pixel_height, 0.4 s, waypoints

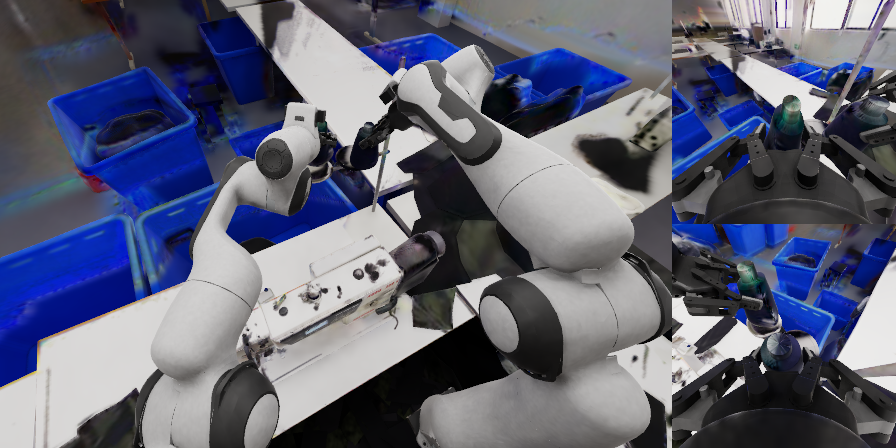R 94 494 659, -59 76 29, 44 0 90, 61. L -51 486 659, 18 47 86, 98 1 -21, 56. Camera 1004, 0 81 58, 100 0 0

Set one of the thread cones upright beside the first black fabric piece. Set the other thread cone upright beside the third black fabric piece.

R370137515499501498460 L318138512498500499460
